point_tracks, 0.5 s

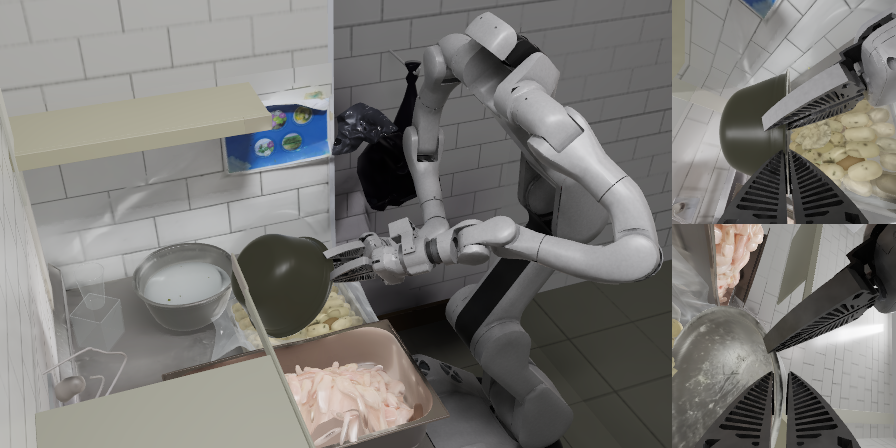R -21 82 1856, -72 6 -70, 46 -71 -53, 17. L 1 122 1832, -87 25 43, 50 43 75, 4. Camera 1345, 0 -83 -56
0: (362.2, 254.6, 1.939)
1: (323.3, 264.2, 1.865)
2: (330.5, 253.4, 1.846)
10: (382.6, 264.6, 1.781)
11: (339.0, 278.5, 1.841)
12: (333.9, 274.6, 1.823)

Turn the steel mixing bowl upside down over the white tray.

0: (362.0, 254.9, 1.941)
1: (321.3, 267.3, 1.872)
2: (332.0, 251.1, 1.842)
10: (382.7, 264.8, 1.782)
11: (339.0, 278.6, 1.842)
12: (334.5, 275.2, 1.826)
